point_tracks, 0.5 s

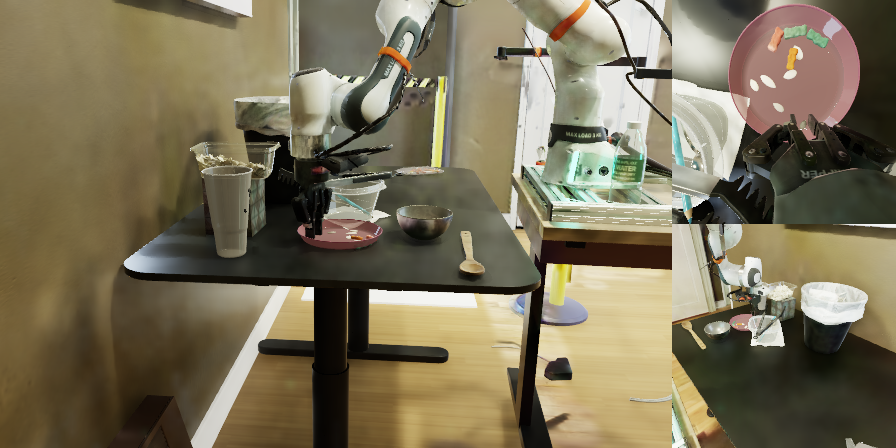R -49 16 1341, 2 96 27, -48 25 -84, 29. Camera 388, 0 -96 -27
0: (312.2, 178.1, 1.308)
1: (319.2, 228.5, 1.361)
2: (308.1, 234.2, 1.320)

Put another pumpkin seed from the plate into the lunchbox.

0: (310.7, 179.8, 1.309)
1: (315.8, 231.2, 1.355)
2: (308.0, 235.0, 1.327)
